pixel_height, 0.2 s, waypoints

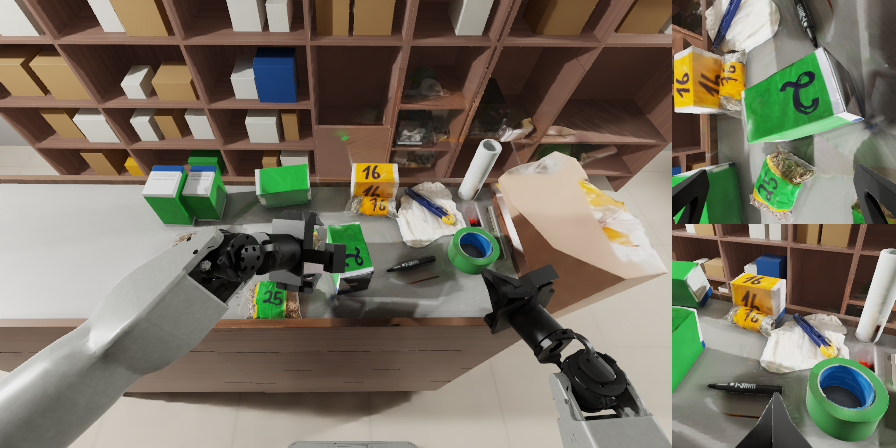R 276 557 267, -34 26 90, 93 0 35, 0. L -36 532 306, 50 73 46, -7 56 -82, 89. Base. Camera 719, 0 83 56, 100 0 0

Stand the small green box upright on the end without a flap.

R487275161500500500500 L322250184500513511500 B500500500
